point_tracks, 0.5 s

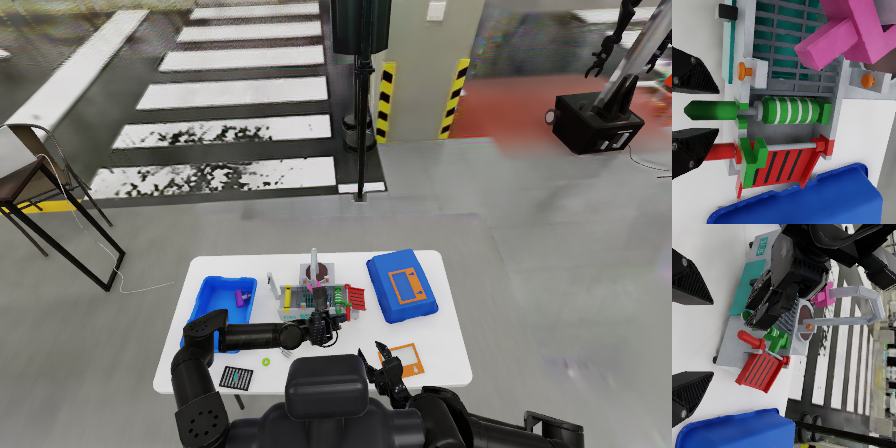R 110 418 1092, -34 -37 87, 92 -32 23, 57. L 6 358 1247, 24 14 96, 96 -19 -21, 30. Camera 1304, -2 -64 -77
0: (385.5, 376.2, 0.988)
1: (358.4, 353.2, 1.084)
2: (378.9, 344.0, 1.101)
10: (329.6, 322.4, 1.132)
11: (343.9, 316.7, 1.242)
12: (331.4, 318.4, 1.252)

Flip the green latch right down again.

0: (385.5, 376.1, 0.988)
1: (358.3, 353.1, 1.083)
2: (379.0, 343.9, 1.101)
10: (325.6, 324.1, 1.085)
11: (341.0, 317.9, 1.195)
12: (327.9, 319.7, 1.206)
